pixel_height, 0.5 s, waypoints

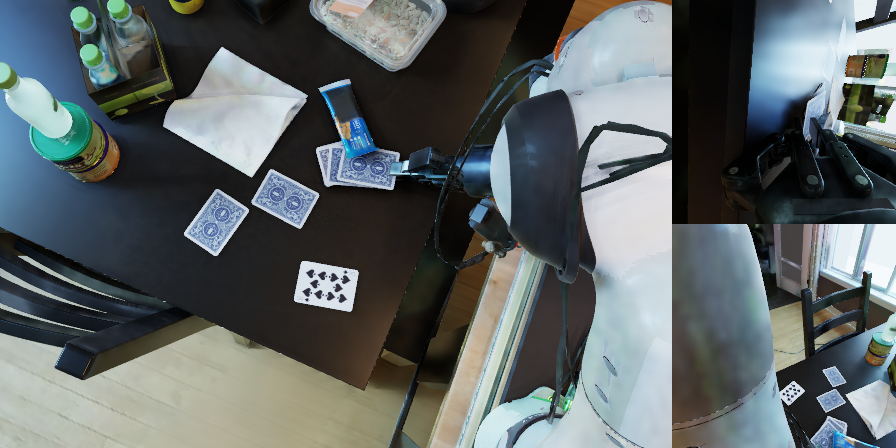R 95 999 299, -84 52 16, -51 -85 10, 16. Camera 1018, 0 98 21, 100 0 0

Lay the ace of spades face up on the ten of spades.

R393170020500499499499
